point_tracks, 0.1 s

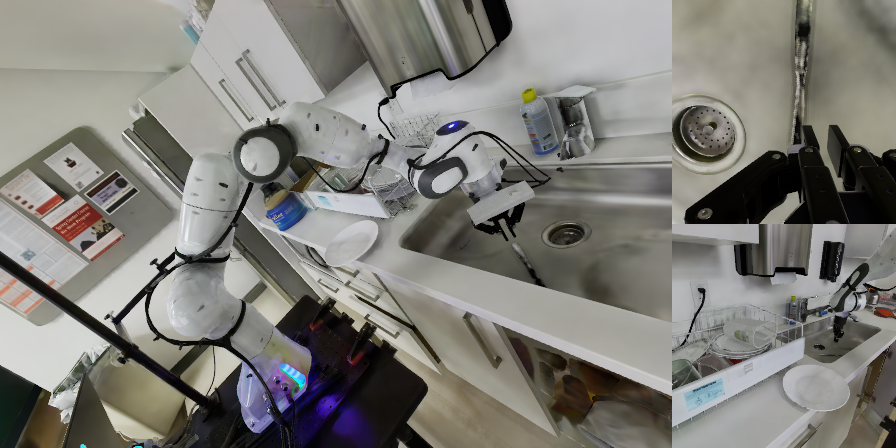R 454 27 857, 58 70 41, -81 46 35, 15. Camera 615, -55 -72 -43
0: (490.8, 200.7, 0.808)
1: (515.1, 231.1, 0.851)
2: (501.7, 237.2, 0.863)

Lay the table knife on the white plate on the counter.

0: (499.9, 206.5, 0.811)
1: (521.4, 237.4, 0.857)
2: (507.5, 243.0, 0.869)
